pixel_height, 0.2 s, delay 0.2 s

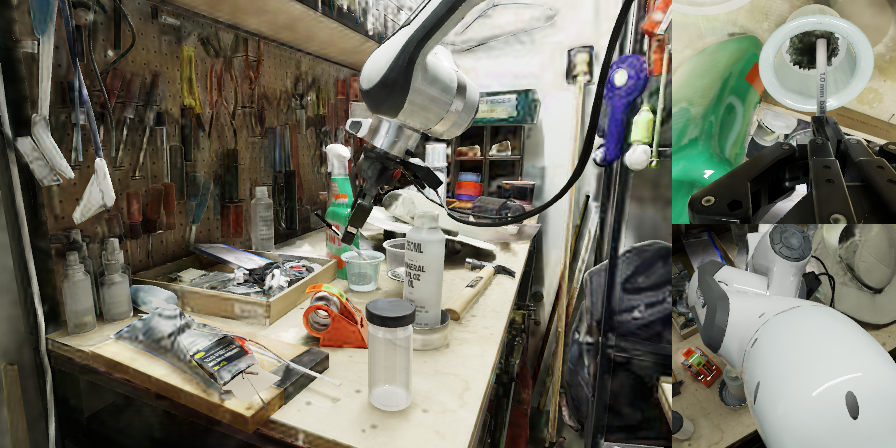R 20 164 745, -40 91 10, -7 8 -99, 6. Camera 264, 0 18 98, 100 2 0

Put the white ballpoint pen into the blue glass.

R351249077502501503494
